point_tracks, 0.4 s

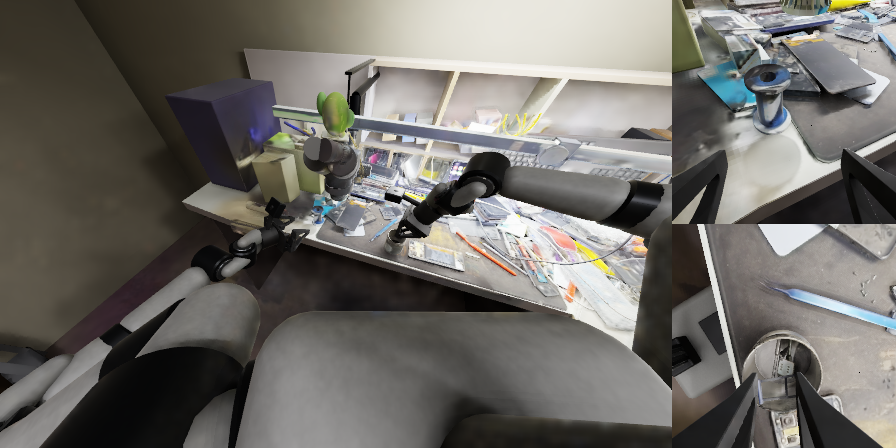R 186 24 545, -36 50 79, 51 -61 61, 24. L -116 6 590, 66 -26 70, 71 51 -48, 73. Base. Camera 489, 2 -69 -72
0: (431.5, 208.9, 0.450)
1: (397.8, 237.2, 0.531)
2: (402.4, 227.5, 0.558)
10: (263.4, 238.0, 0.506)
11: (308.5, 233.9, 0.568)
12: (290.1, 218.6, 0.612)
base: (0.000, 0.000, 0.000)

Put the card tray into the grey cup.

0: (430.3, 212.6, 0.458)
1: (397.6, 239.3, 0.541)
2: (401.8, 230.6, 0.565)
10: (263.4, 237.9, 0.505)
11: (308.7, 234.0, 0.568)
12: (290.0, 218.5, 0.613)
